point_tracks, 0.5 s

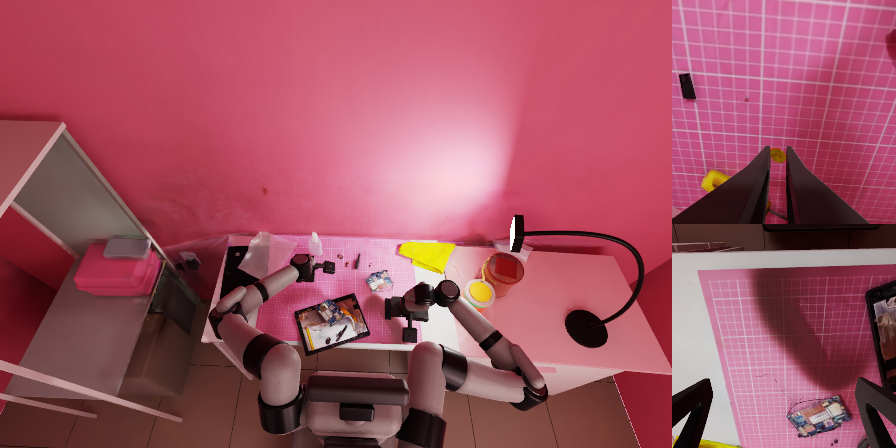R 223 308 1170, -2 55 84, -100 -5 1, 89. L -112 211 1346, 1 57 82, 3 82 -57, 10. Camera 1275, 0 -57 -82
0: (409.8, 303.3, 1.070)
1: (419.2, 317.3, 1.169)
2: (386.4, 315.4, 1.171)
10: (304.4, 264.2, 1.247)
11: (306.8, 282.7, 1.338)
12: (307.0, 275.6, 1.355)

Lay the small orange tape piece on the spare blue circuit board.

0: (409.8, 303.3, 1.070)
1: (419.3, 317.3, 1.169)
2: (386.5, 315.4, 1.171)
10: (317.0, 260.2, 1.259)
11: (318.9, 277.5, 1.353)
12: (320.0, 271.3, 1.367)
